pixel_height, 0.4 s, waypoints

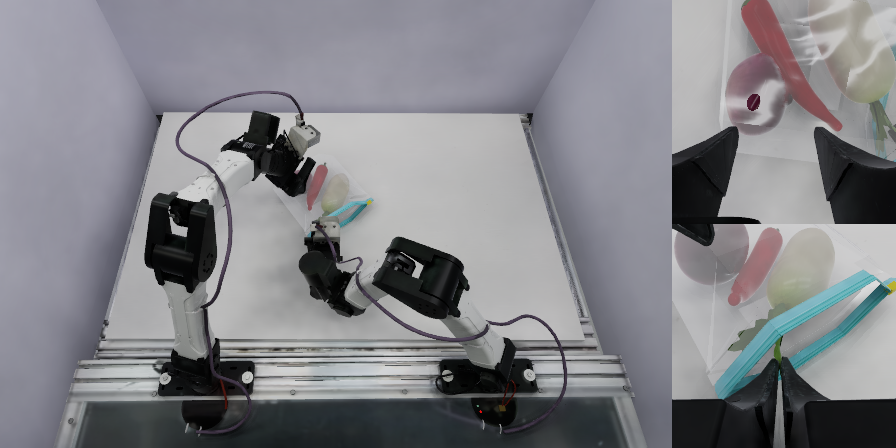R -25 922 515, 1 12 99, 100 -2 0, 5. L -104 863 630, 47 77 44, 70 -2 -72, 65. Camera 967, 0 86 50, 100 0 0

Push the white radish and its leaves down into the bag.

R327235042498502501517 L296178098503501499500
